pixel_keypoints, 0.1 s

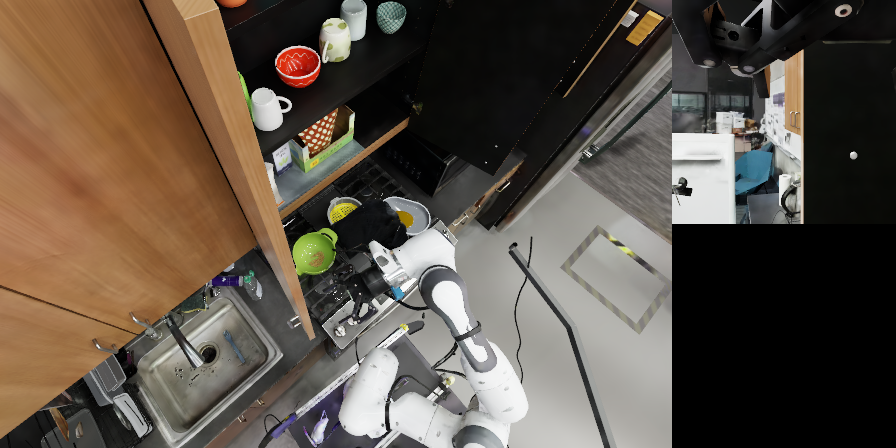R -13 219 974, -83 54 16, -45 -80 39, 89. Camera 1817, 0 -44 -90

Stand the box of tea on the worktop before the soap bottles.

R532586501503650501485593502
